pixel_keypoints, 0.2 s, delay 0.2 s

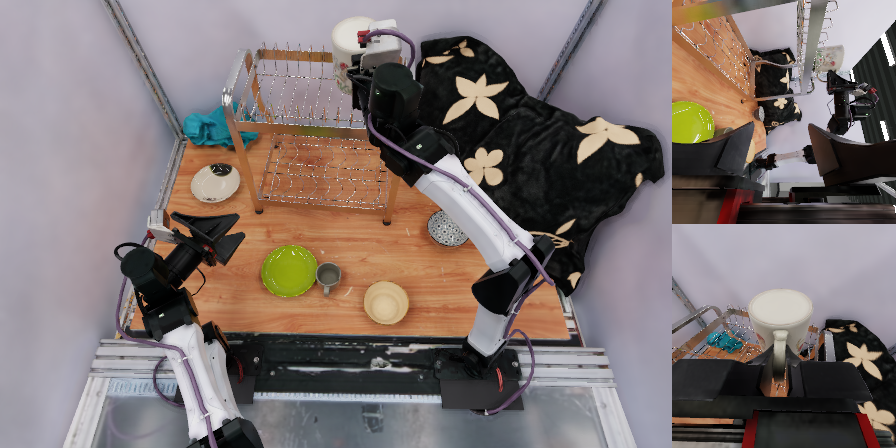R 54 -292 721, -15 -87 47, 99 -17 1, 14. L -211 7 782, 52 -74 43, 10 -45 -89, 88. Camera 942, -2 -51 -86

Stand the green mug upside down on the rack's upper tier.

R534331545517266540527265542 L360573498395486493403521501
